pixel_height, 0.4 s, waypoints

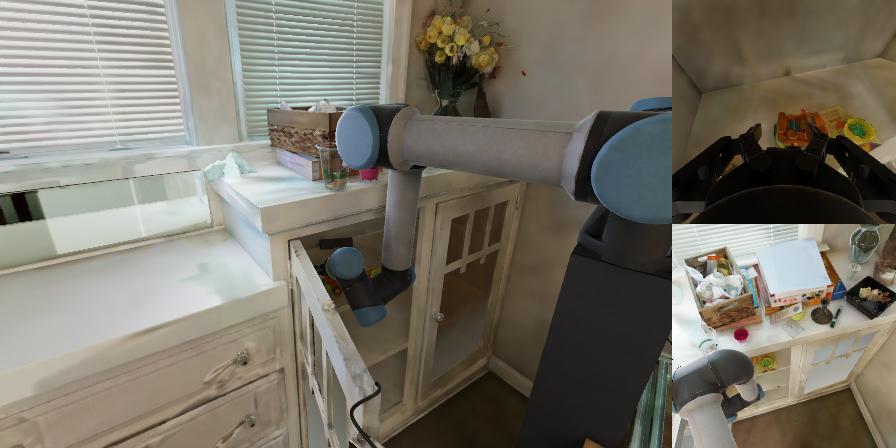R -14 544 948, -15 55 83, 98 0 18, 70. Camera 637, 0 38 93, 100 0 0

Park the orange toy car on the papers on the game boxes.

R329269082500501500471
